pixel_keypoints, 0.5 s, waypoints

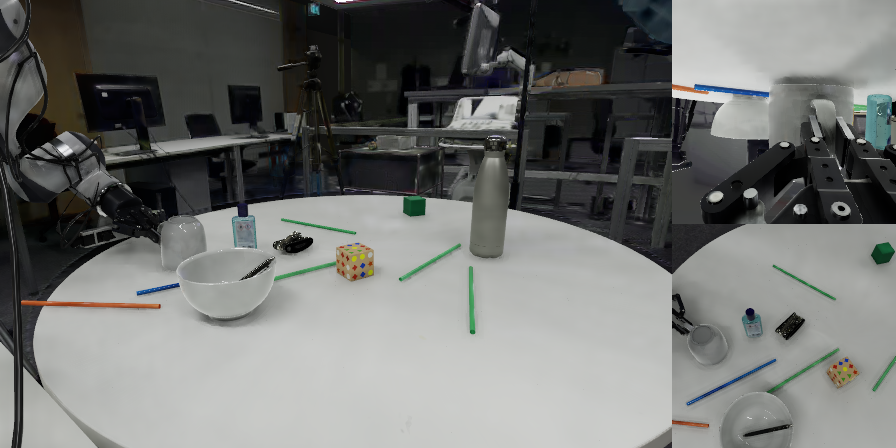R -381 28 913, 79 49 -36, 52 -22 83, 14. Camera 326, -2 -96 -28

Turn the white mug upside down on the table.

R294486507323529517332525504
